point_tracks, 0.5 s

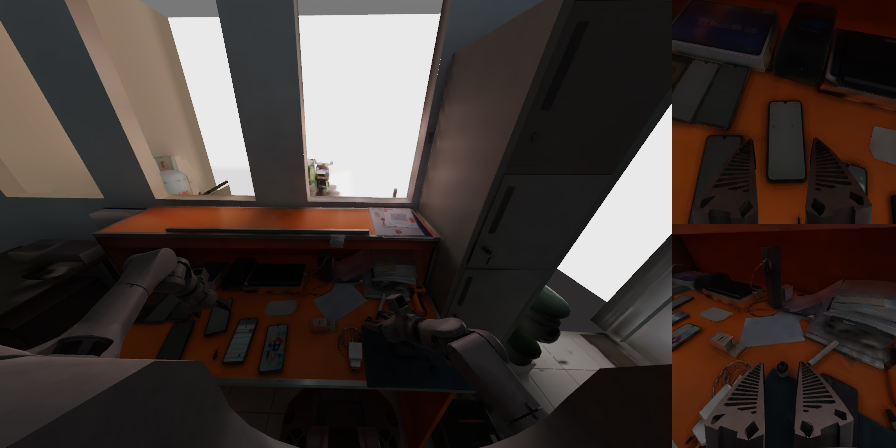R 144 361 731, -37 29 88, 87 -22 44, 60. L -499 359 784, -12 66 74, 96 -13 26, 101. Base. Camera 735, 0 -89 -46
0: (393.7, 323.8, 0.625)
1: (365.3, 323.1, 0.713)
2: (381.8, 313.9, 0.749)
10: (202.8, 301.1, 0.695)
11: (230.8, 307.9, 0.800)
12: (197.6, 315.3, 0.768)
base: (0.000, 0.000, 0.000)

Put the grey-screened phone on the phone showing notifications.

0: (393.0, 323.6, 0.629)
1: (364.8, 323.0, 0.717)
2: (381.1, 313.9, 0.752)
10: (204.0, 302.3, 0.698)
11: (231.8, 308.8, 0.803)
12: (198.9, 316.3, 0.771)
